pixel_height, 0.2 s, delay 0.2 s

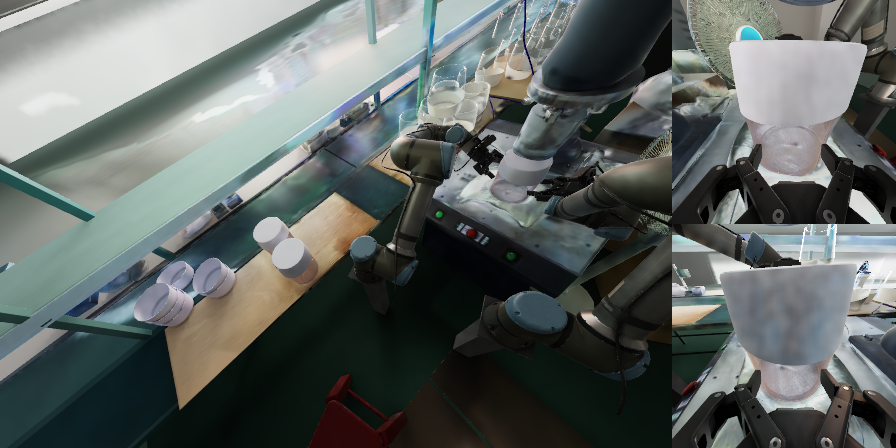R 684 855 677, -52 43 73, 81 0 58, 88. L 601 855 794, 53 42 -74, -81 1 -58, 88. Camera 966, -20 79 58, 97 25 0

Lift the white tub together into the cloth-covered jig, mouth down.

R534187109500500500500 L498173107499501501499
